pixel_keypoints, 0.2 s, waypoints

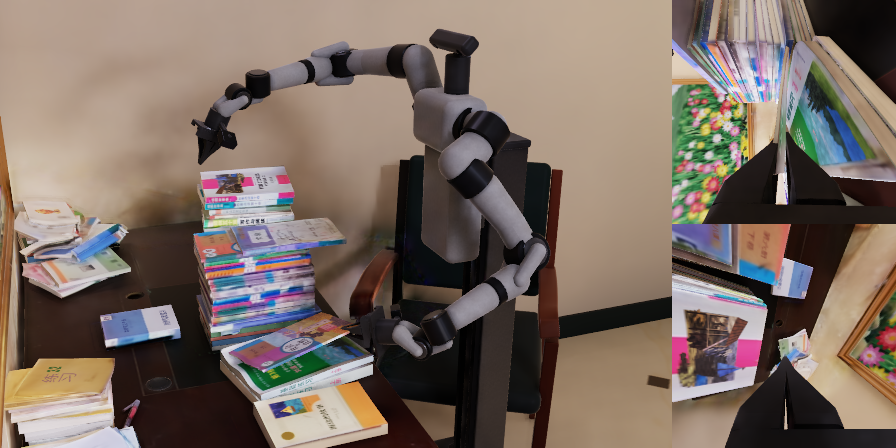R -347 -164 2060, -41 89 22, -77 -21 -60, 0. L 22 244 1835, -86 5 50, 19 95 25, 6. Camera 967, 0 -94 -34

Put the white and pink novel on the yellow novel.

R381333515369398516362395516 L556660500511664500509653500
